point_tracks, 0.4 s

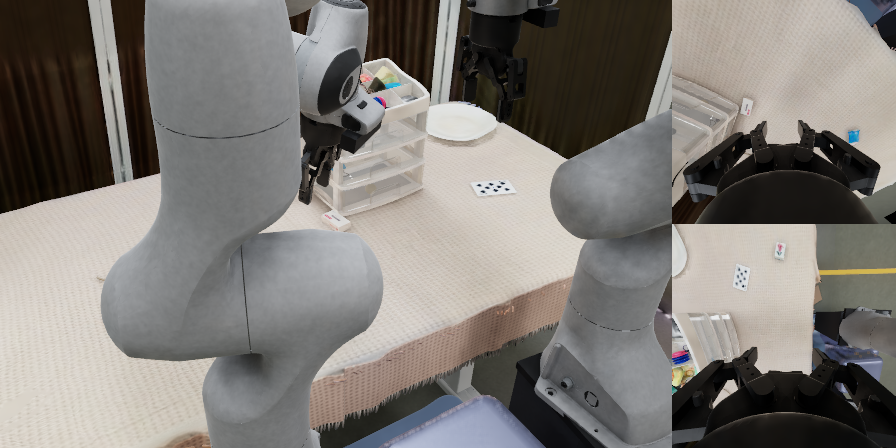R 240 -188 1041, 1 83 55, 42 50 -76, 85. L -36 -64 1104, -14 73 67, -49 54 -69, 51. Camera 734, 0 -82 -57
0: (494.6, 32.3, 0.975)
1: (466.8, 95.6, 1.081)
2: (505.8, 119.1, 1.001)
10: (323.3, 127.3, 1.024)
11: (303.6, 196.7, 1.079)
12: (325.0, 176.0, 1.129)

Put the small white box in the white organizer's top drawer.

10: (346.7, 144.8, 1.099)
11: (322.9, 205.4, 1.161)
12: (349.4, 189.5, 1.203)
